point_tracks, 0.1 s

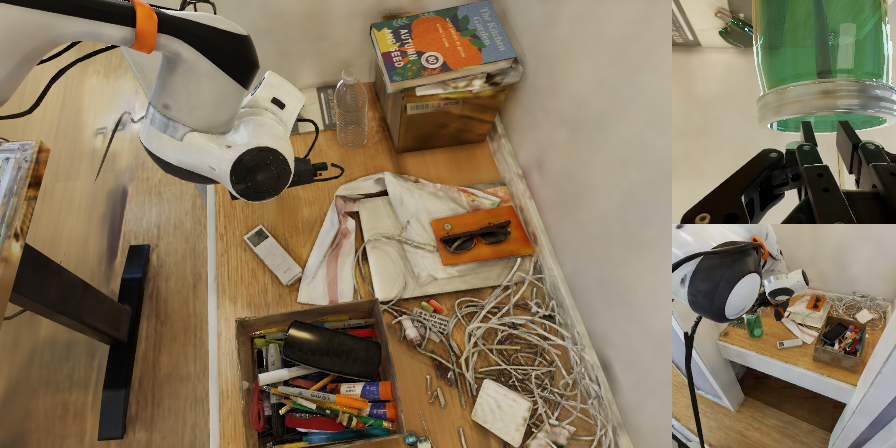R -156 -213 775, -21 -46 86, -97 22 -12, 23. Camera 769, 0 -46 -89
0: (252.0, 122.7, 0.671)
1: (260.9, 103.5, 0.777)
2: (237.4, 107.8, 0.772)

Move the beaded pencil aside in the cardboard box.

0: (245.1, 110.9, 0.613)
1: (257.8, 95.0, 0.722)
2: (232.9, 100.8, 0.718)
